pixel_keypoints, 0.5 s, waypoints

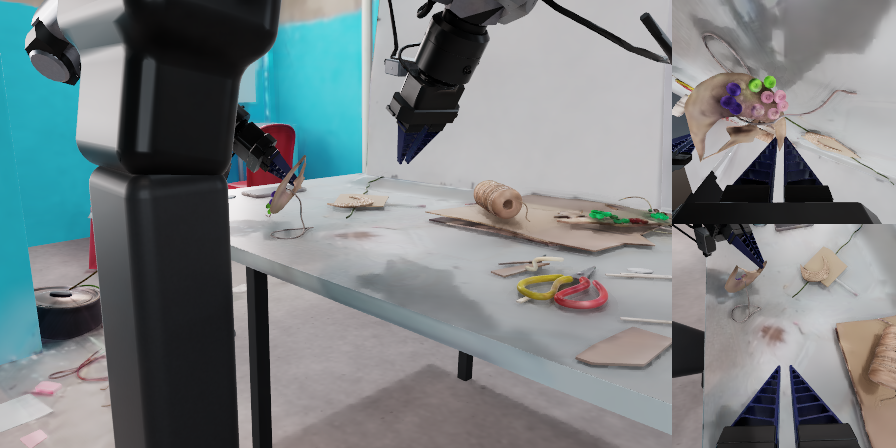R 114 -111 938, -32 68 66, 83 -12 54, 15. L -82 -82 1140, 72 70 5, -26 20 95, 12. Camera 248, 0 -98 -22

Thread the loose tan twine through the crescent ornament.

R599312500561402501575400499 L417383517459443496459438505
